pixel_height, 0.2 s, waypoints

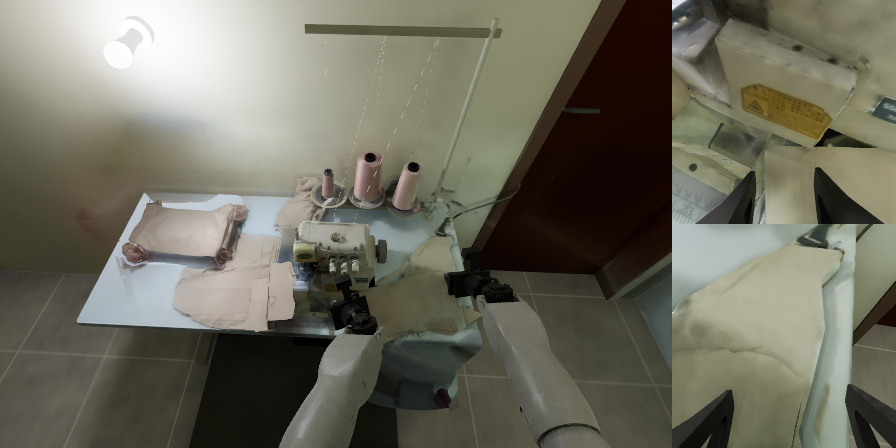R 371 902 477, -11 70 70, 99 0 15, 69. L 19 914 397, -25 70 67, 94 -1 35, 36. Base. Camera 982, 0 80 60, 100 0 0

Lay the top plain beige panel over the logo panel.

R457277069500500500502 L345303058499501499501 B500500500
